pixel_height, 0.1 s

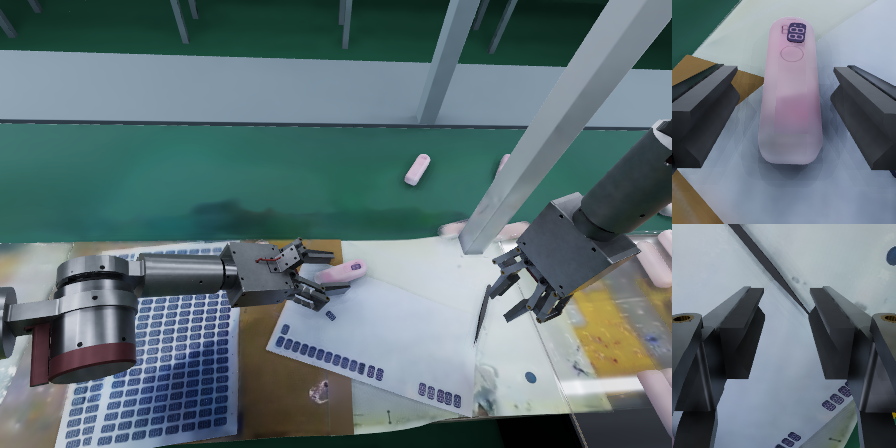R 285 453 197, 3 100 0, 37 -1 -93, 26. L 33 524 275, 75 57 33, 41 -1 -91, 52. Camera 549, 5 81 59, 100 -7 0

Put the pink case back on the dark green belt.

R506302095500500500500 L335274024500500500468
